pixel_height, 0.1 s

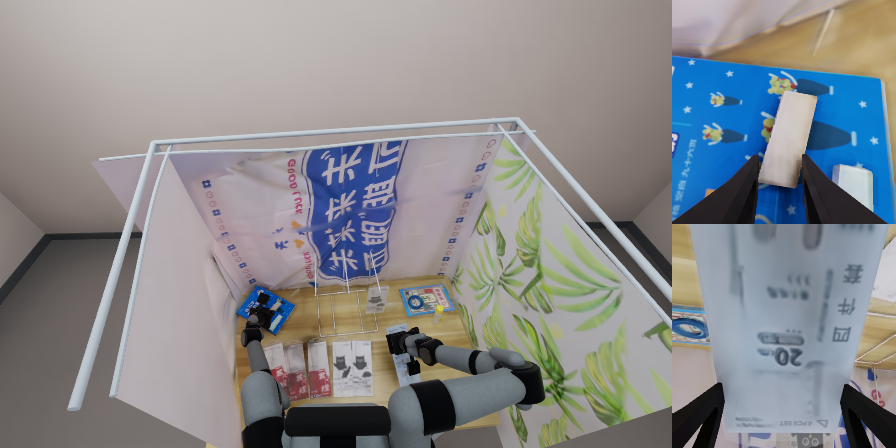R 207 1157 484, -11 82 56, -97 3 -24, 74. L -329 1284 660, 28 67 69, 93 -1 -37, 27. Camera 1316, -2 74 68, 100 3 0

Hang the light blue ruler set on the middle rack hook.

R393332182515502502495 L270311032501499500495
